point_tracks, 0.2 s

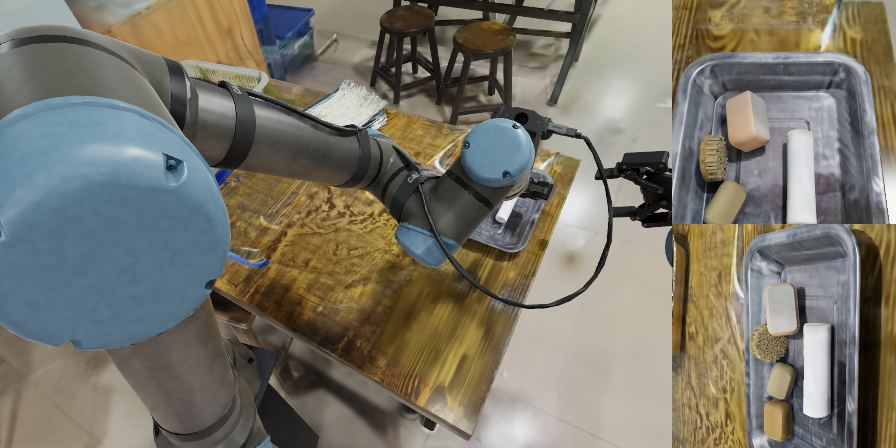R 484 -54 734, -61 2 79, 57 70 42, 88. L 309 -69 730, 44 3 90, 84 35 -42, 87. Camera 743, -14 -61 -78
0: (688.8, 188.4, 0.639)
1: (593.8, 171.7, 0.711)
2: (611.1, 215.2, 0.756)
10: (502.6, 177.1, 0.622)
11: (538.2, 195.2, 0.708)
12: (477.6, 177.0, 0.753)

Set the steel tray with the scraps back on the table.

done
